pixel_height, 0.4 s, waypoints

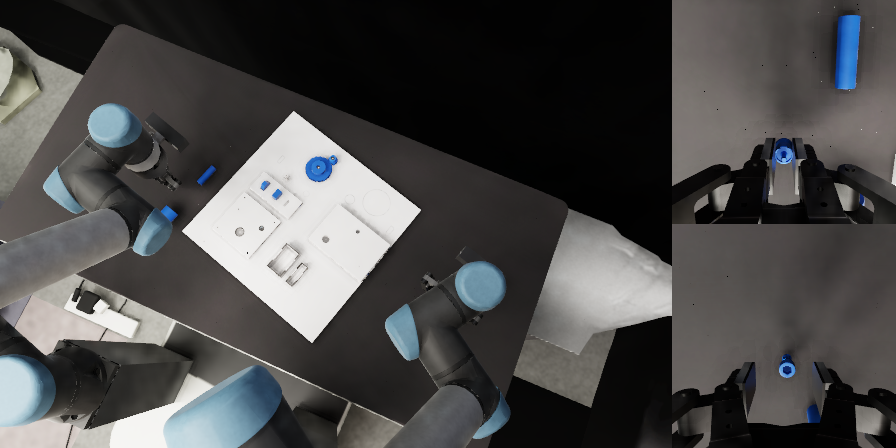R 224 1072 101, 0 100 0, 76 0 -64, 39. L -375 1087 374, 0 100 0, 77 0 -64, 12. Camera 1130, 0 97 24, 100 0 0

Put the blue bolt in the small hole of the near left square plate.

R441305038500500500500 L167180044500500500488
